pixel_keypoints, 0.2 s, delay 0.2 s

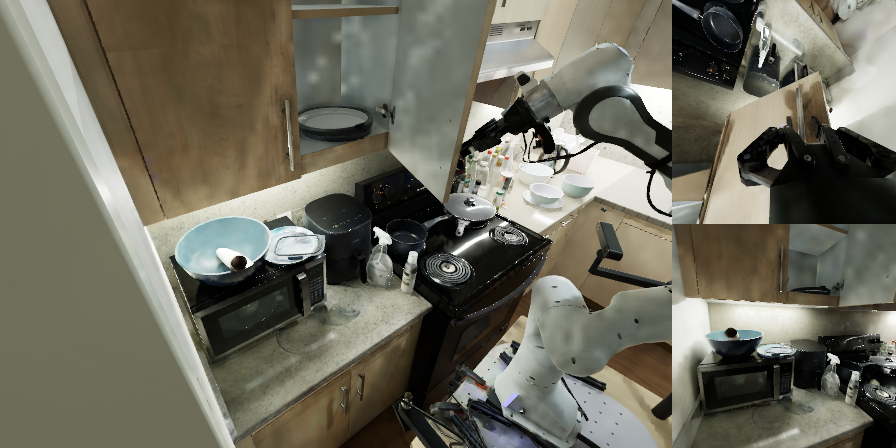R 343 -199 862, -67 41 61, -35 55 -76, 38. Camera 1061, 0 -81 -58

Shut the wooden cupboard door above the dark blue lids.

R671348498627386482627391515
